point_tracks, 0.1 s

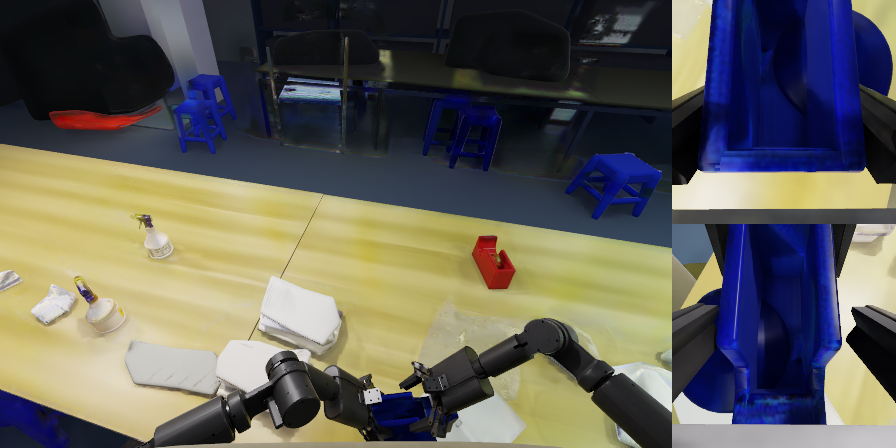R 162 416 725, -60 65 48, -10 -65 75, 75. L 109 438 733, 58 58 57, 10 65 -76, 65. Base. Camera 962, -1 -76 -66
0: (448.0, 386.1, 0.668)
1: (413.5, 431.1, 0.690)
2: (402.3, 385.8, 0.761)
10: (354.6, 401.4, 0.664)
11: (387.6, 436.4, 0.701)
12: (379.6, 395.5, 0.765)
base: (0.000, 0.000, 0.000)

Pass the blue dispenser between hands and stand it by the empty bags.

0: (449.8, 384.5, 0.664)
1: (415.2, 430.6, 0.685)
2: (403.5, 383.8, 0.758)
10: (354.6, 401.4, 0.664)
11: (385.5, 425.9, 0.716)
12: (381.4, 404.7, 0.750)
base: (0.000, 0.000, 0.001)
